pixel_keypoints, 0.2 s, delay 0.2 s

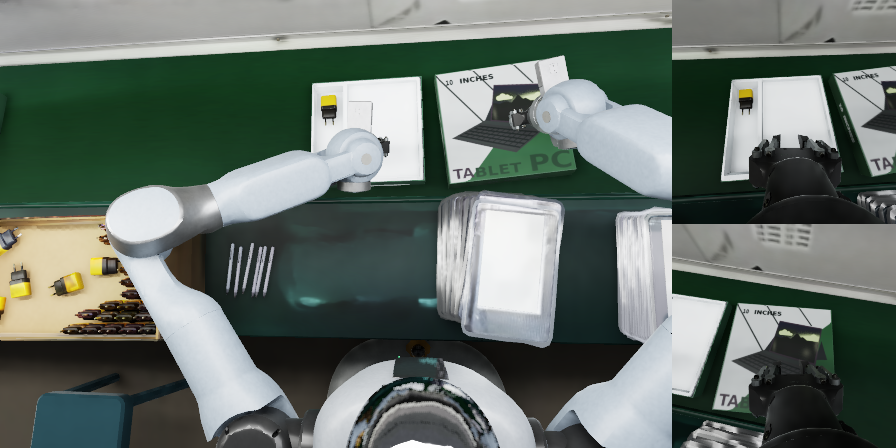R 394 -225 1124, 7 -15 99, 97 -20 -10, 33. L 80 -180 1177, 17 -22 96, 99 5 -16, 34. Camera 1192, -14 -23 -96

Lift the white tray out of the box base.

R701338500671347500699338500 L509355527526355527505356525
